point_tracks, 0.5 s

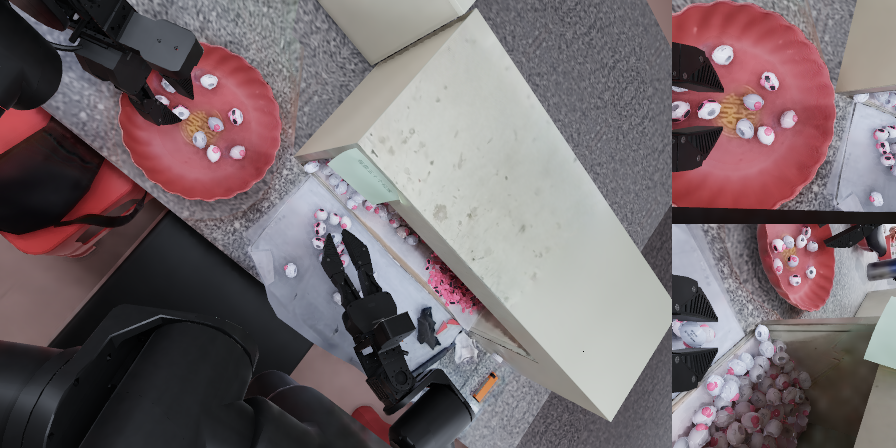R 3 30 754, -37 -85 37, 91 -25 33, 25. L -243 -184 635, 8 14 99, -44 89 -9, 34. Camera 767, 38 9 -92
0: (363.9, 301.3, 0.709)
1: (326.4, 243.6, 0.746)
2: (349.0, 237.1, 0.761)
10: (133.2, 62.1, 0.517)
11: (168.4, 118.8, 0.633)
12: (185.4, 88.1, 0.638)

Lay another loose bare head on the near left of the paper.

0: (350.7, 334.6, 0.735)
1: (300.6, 292.6, 0.776)
2: (314.4, 280.7, 0.784)
10: (133.3, 62.3, 0.517)
11: (168.4, 119.0, 0.633)
12: (185.5, 88.1, 0.638)
